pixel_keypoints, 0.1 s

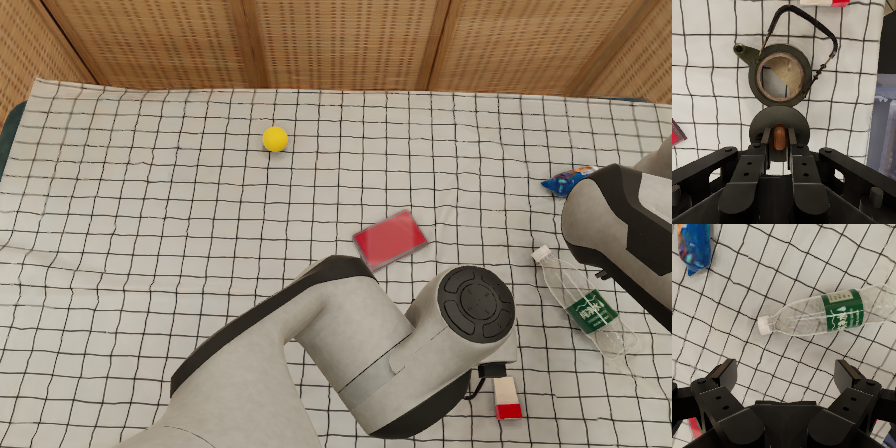R 375 32 728, 0 37 93, 35 87 -34, 85. L 116 189 716, -1 37 93, -1 93 -38, 13. Camera 870, 0 -37 -93

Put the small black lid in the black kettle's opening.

R794486500731487500767580500 L617673513599702514599682507
